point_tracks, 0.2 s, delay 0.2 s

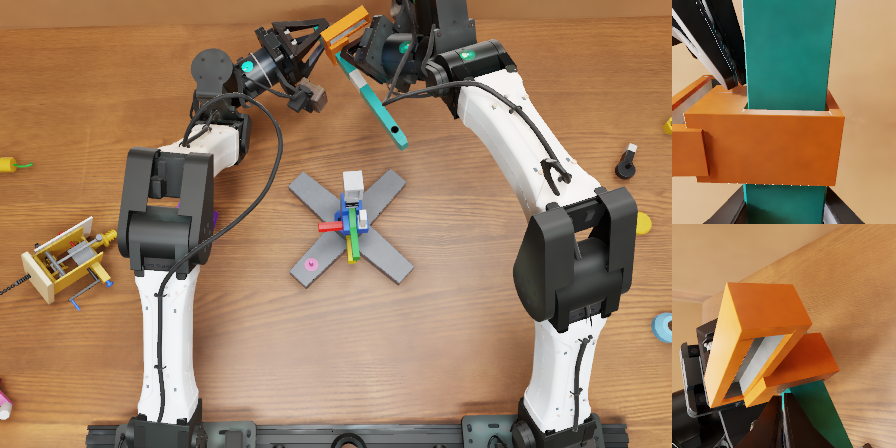R 19 -248 830, -70 -24 68, 63 25 74, 2. L -22 -291 869, 84 -54 2, 12 24 96, 30. Camera 913, 0 -34 -94
0: (414.4, 56.8, 0.748)
1: (344.4, 49.4, 0.821)
2: (353.9, 56.6, 0.838)
10: (254.9, 74.6, 0.866)
11: (323.9, 41.3, 0.893)
12: (319.1, 23.0, 0.845)

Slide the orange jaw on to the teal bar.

0: (429.2, 58.3, 0.734)
1: (348.1, 43.4, 0.792)
2: (374.2, 63.6, 0.838)
10: (254.9, 73.7, 0.866)
11: (323.1, 36.0, 0.879)
12: (321.1, 28.6, 0.859)
